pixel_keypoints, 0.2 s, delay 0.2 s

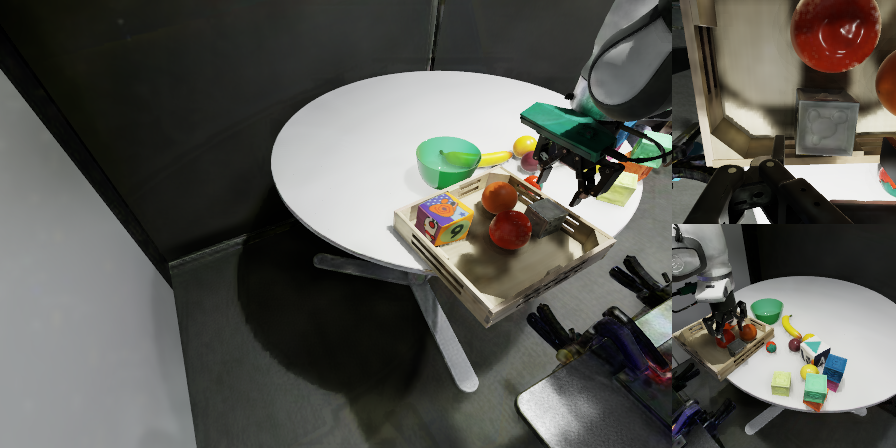R 425 -62 637, 7 70 71, -40 -63 66, 72. Camera 554, -8 -70 -71

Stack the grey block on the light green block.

R746371512741475508699432513
